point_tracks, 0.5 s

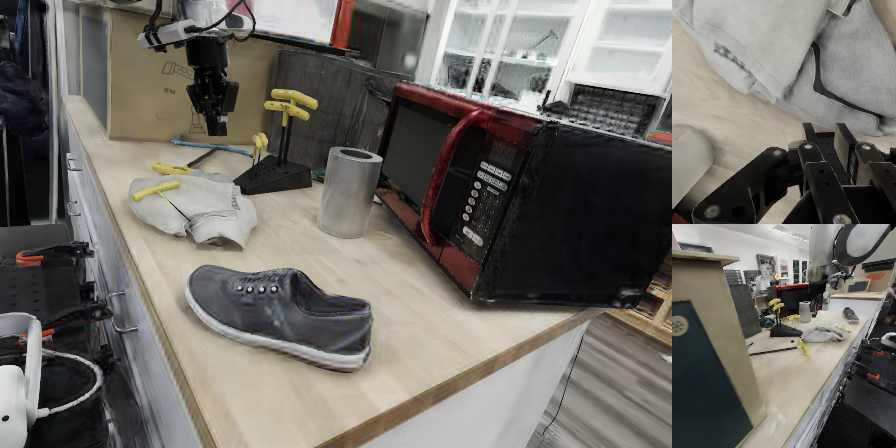R -233 -184 776, 4 96 28, -79 -14 60, 22. Camera 307, 18 -91 -38
0: (208.8, 64.0, 0.742)
1: (223.5, 129.8, 0.764)
2: (210.4, 129.8, 0.789)

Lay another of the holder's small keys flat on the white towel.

0: (217.6, 72.5, 0.778)
1: (230.2, 135.5, 0.814)
2: (225.5, 131.6, 0.848)
